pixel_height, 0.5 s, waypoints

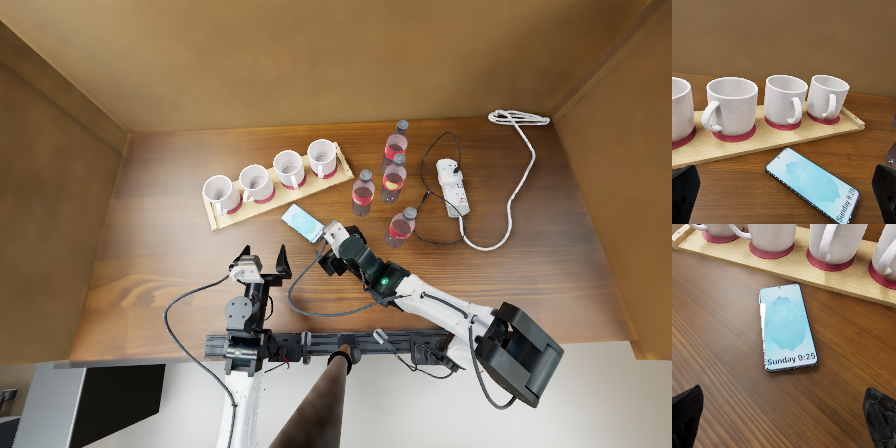R -42 751 223, -56 58 59, 72 -1 69, 87. L -209 711 191, 6 11 99, 99 -16 -4, 94. Camera 879, -3 94 34, 100 4 0

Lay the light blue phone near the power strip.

R309226042489484489499 L265250168
